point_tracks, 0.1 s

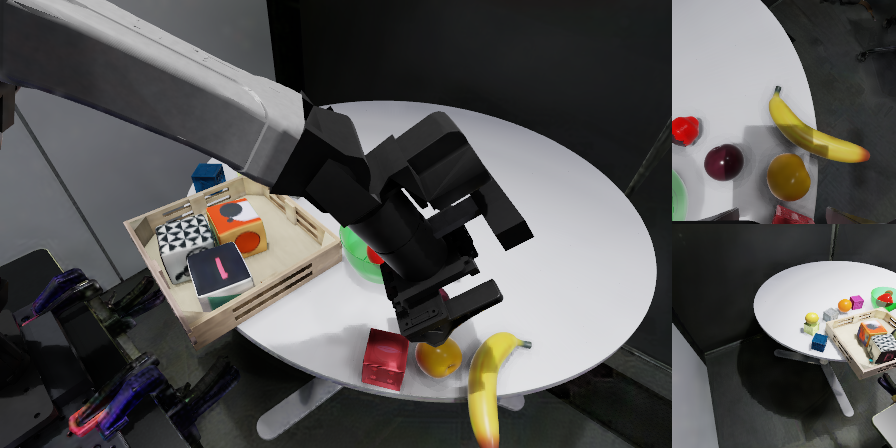R 108 107 432, 61 56 56, 9 66 -75, 74. Camera 484, 0 -76 -65
0: (369.7, 262.7, 0.365)
1: (415.5, 281.8, 0.467)
2: (436.8, 347.4, 0.397)

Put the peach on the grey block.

0: (377.3, 278.0, 0.375)
1: (417.8, 294.8, 0.478)
2: (440.5, 360.1, 0.407)
